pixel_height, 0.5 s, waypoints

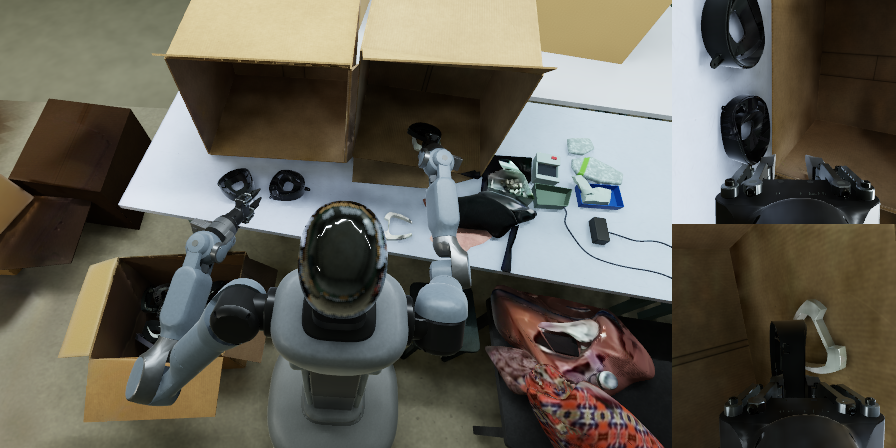R 364 1129 970, 7 54 84, -27 82 -51, 21. L -248 1072 669, 38 39 84, 2 -91 41, 34. Camera 1242, 1 89 46, 100 -1 0

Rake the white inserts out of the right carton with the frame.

R438121133481496510479 L259195170500500500501
